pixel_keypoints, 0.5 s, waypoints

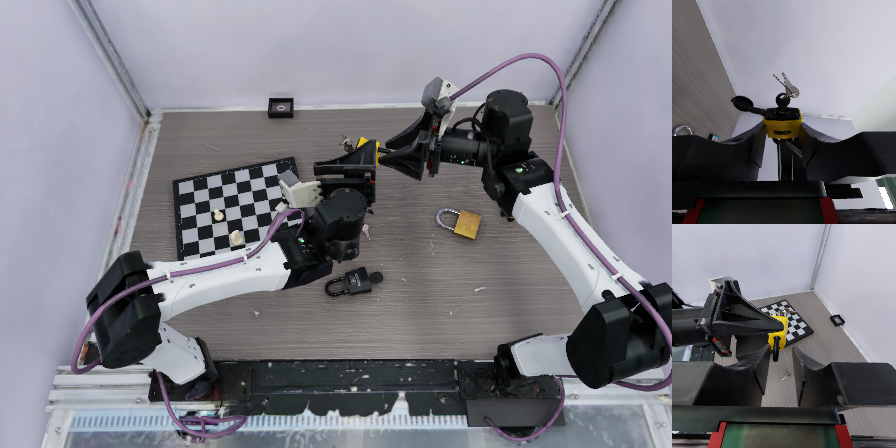R 92 -126 779, -95 -18 25, 28 -85 45, 34. L 54 -118 788, 6 -83 55, -9 -56 -83, 44. Camera 953, -3 -49 -87

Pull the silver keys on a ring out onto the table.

R651419492575428492581390499 L527494516531406540530417494
